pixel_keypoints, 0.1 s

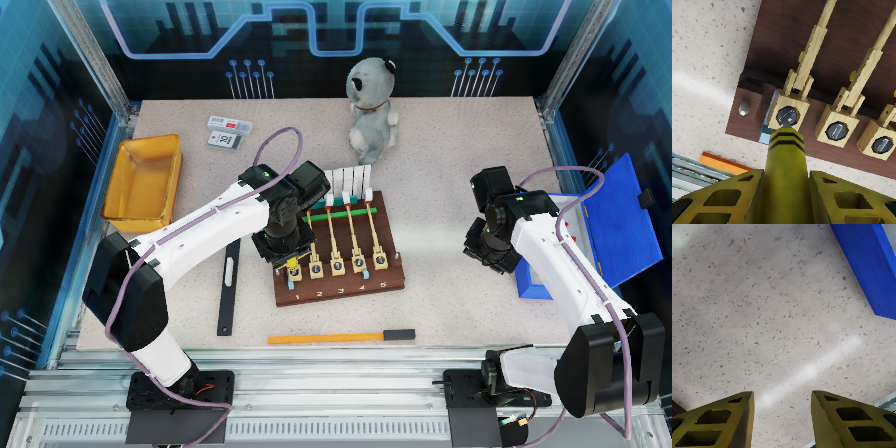R 293 68 916, 11 35 93, 82 50 -29, 27. L -89 67 905, 4 47 88, 88 -44 20, 21. Camera 956, 0 -50 -87

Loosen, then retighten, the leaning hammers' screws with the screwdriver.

R660523500638543499657560501 L446510504458548501449555505
